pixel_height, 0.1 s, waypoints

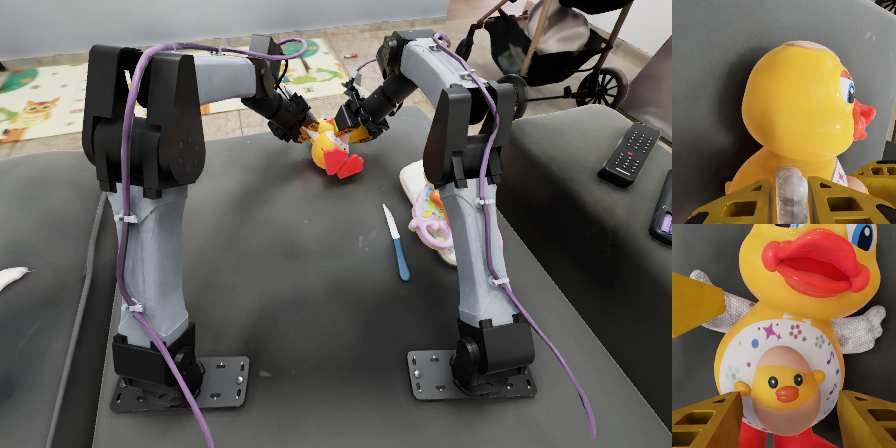R 36 441 569, -64 77 0, 71 59 37, 45. L -50 445 586, 54 75 39, 68 -66 32, 13. Camera 529, 2 82 57, 100 -3 0

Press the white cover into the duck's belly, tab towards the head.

R345136086500500500499 L310131084500500500487
